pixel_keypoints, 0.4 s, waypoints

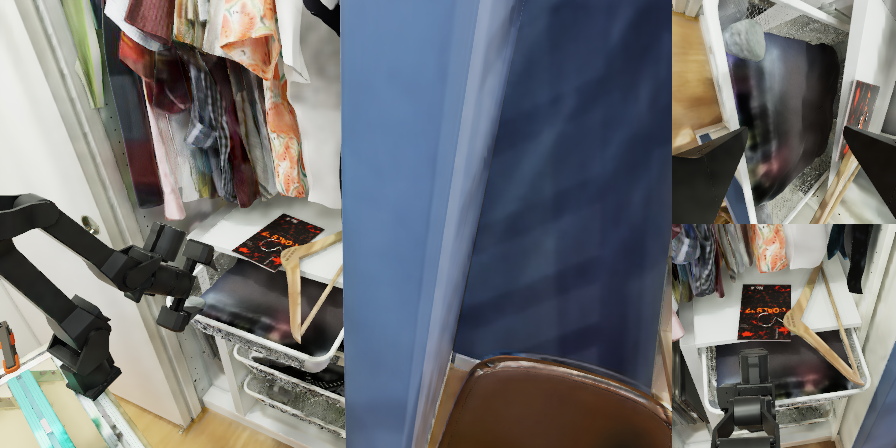R -289 144 965, 33 26 91, 31 -94 15, 86. Camera 674, -2 -82 -57

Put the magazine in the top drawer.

R362554516395578529404516501
